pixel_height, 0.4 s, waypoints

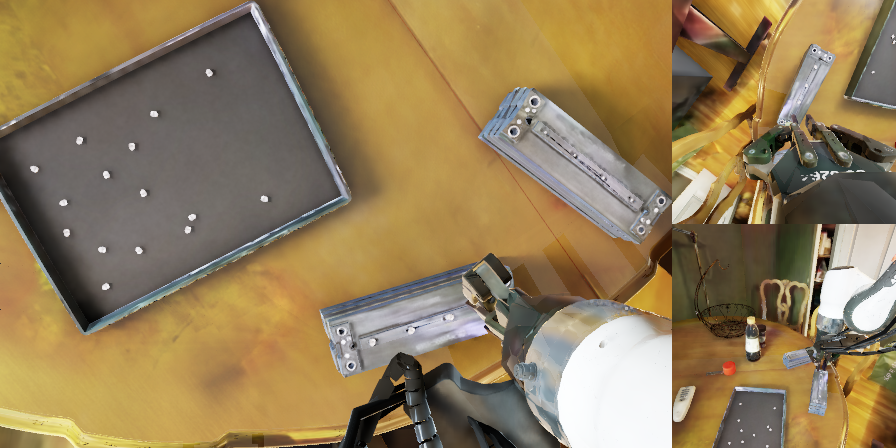R 214 581 -130, -1 100 -1, -62 0 79, 22. Camera 681, 15 98 -9, 99 -15 0

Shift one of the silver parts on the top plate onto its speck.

R489330105501456499499
